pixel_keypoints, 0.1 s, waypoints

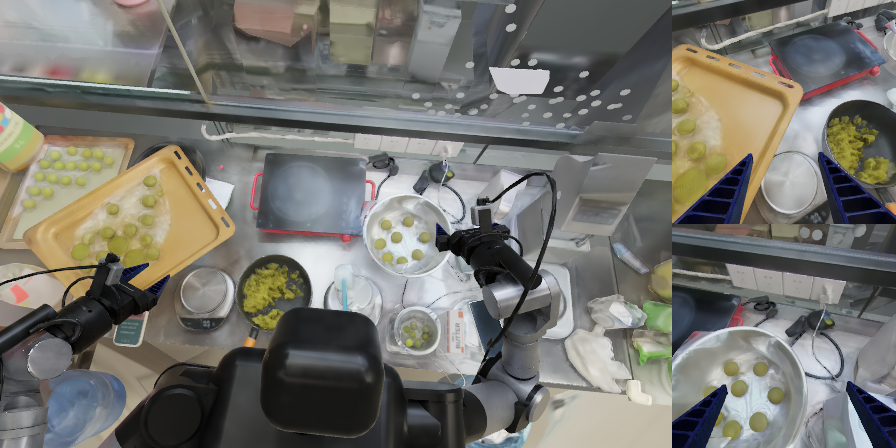R 305 -5 953, -16 -53 83, 98 -17 8, 103. L -415 109 881, 38 -47 80, 89 43 -17, 58. Camera 1195, 2 -35 -94

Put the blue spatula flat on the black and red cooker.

L283620485337579488316561485
